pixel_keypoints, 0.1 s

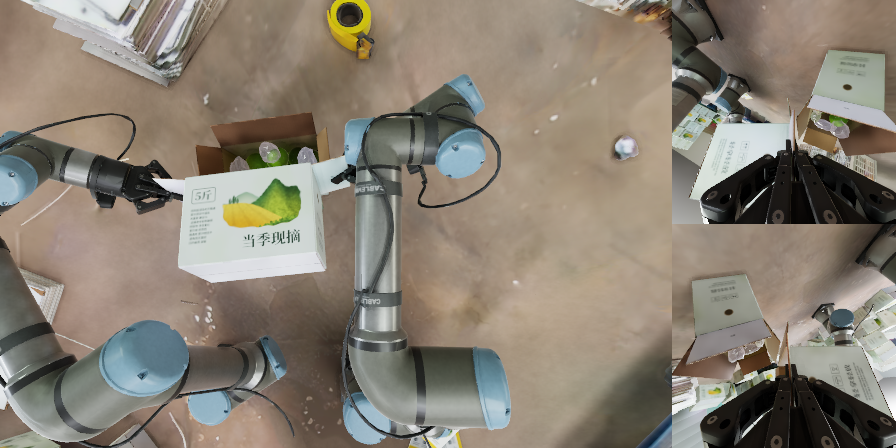R 3 -102 782, -73 42 54, 21 89 -41, 3. L -349 -63 804, 86 25 44, 7 -92 40, 3. Camera 1108, -6 0 -100

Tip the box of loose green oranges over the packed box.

R543383510500424504501433506 L290430507349452502348460504
